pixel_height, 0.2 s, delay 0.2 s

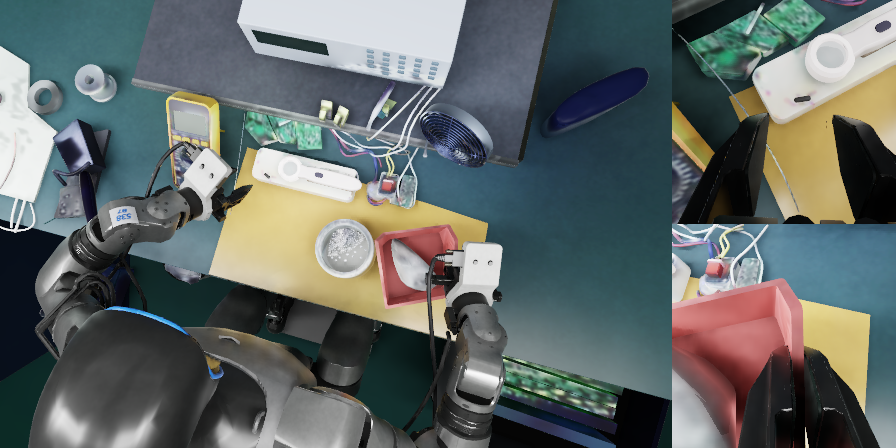R 113 747 14, -10 73 67, 98 18 -5, 5. L -236 764 142, 49 74 46, 71 -3 -71, 36. Camera 876, -9 99 9, 100 9 0

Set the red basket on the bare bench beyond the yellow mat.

R491274115498528499495 L262187107499515501500
